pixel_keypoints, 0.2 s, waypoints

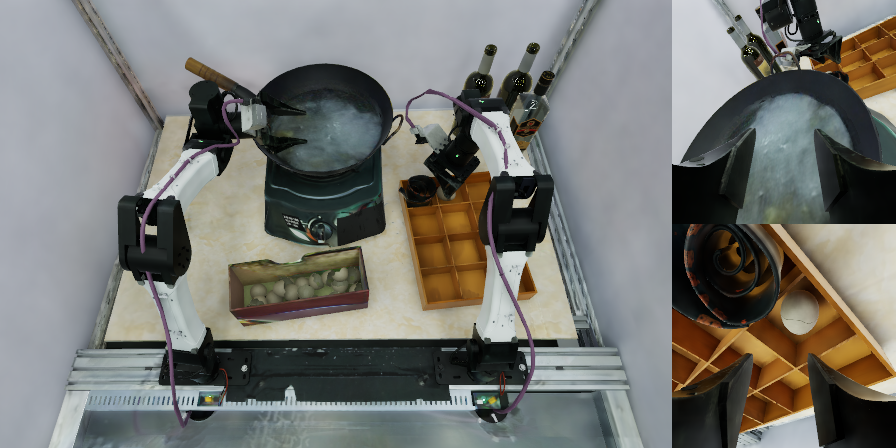R 292 -97 1032, -18 41 90, 64 -64 42, 51. L -77 -214 894, 100 -6 -2, 6 100 -2, 58. Camera 959, -4 -48 -88

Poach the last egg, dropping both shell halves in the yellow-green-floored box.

R637405515607455512620434511 L414351501470373502467315502
